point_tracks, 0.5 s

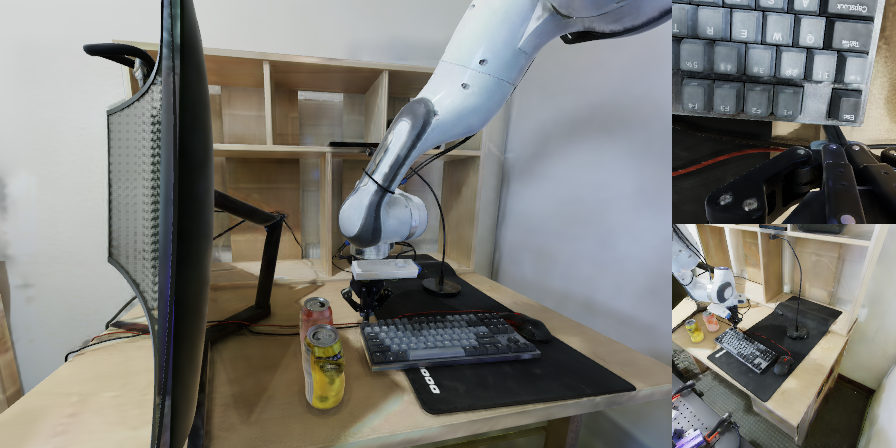R 74 240 617, -2 99 16, -99 1 -16, 0. Camera 367, 0 -99 -16
0: (367.7, 274.5, 0.598)
1: (369.6, 320.4, 0.619)
2: (361.9, 321.0, 0.616)

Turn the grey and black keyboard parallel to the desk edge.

0: (369.9, 278.0, 0.573)
1: (372.8, 325.6, 0.594)
2: (364.6, 326.4, 0.590)
